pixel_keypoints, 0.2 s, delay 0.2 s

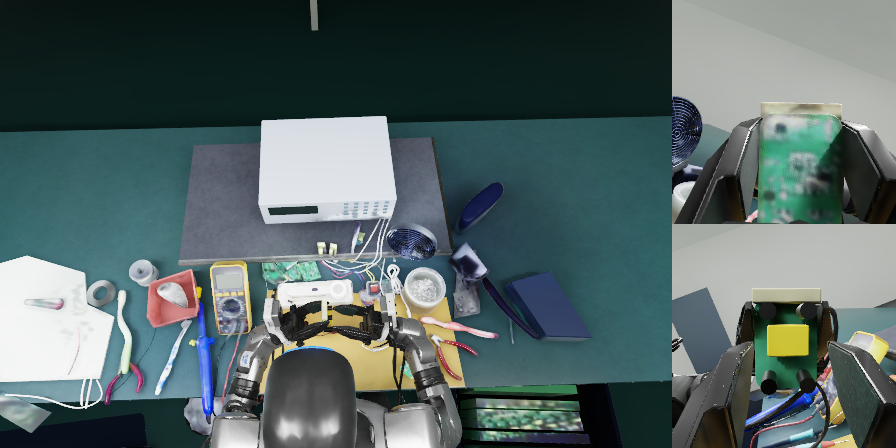R 4 196 850, -93 -25 -27, -2 -69 72, 41. L -24 182 834, 82 -43 -39, 2 69 -72, 42. Camera 1067, 0 -43 -90

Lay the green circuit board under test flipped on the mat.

R547655496496657498496623493 L444662500488640519488628483
